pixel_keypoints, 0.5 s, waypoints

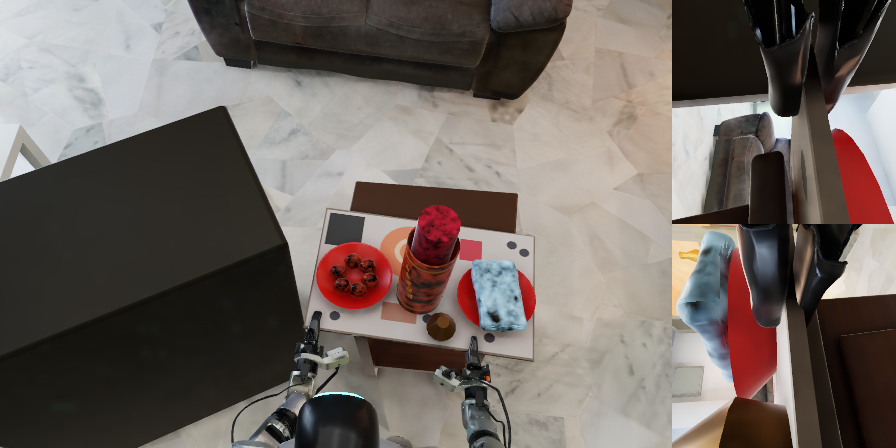R 305 266 1323, 5 -86 51, 1 51 86, 7. L -45 218 1356, 16 -85 50, -1 -51 -86, 7. Camera 2057, -1 -48 -88

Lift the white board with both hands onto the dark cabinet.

R645747472643663472642667468 L474706472484626473484631469
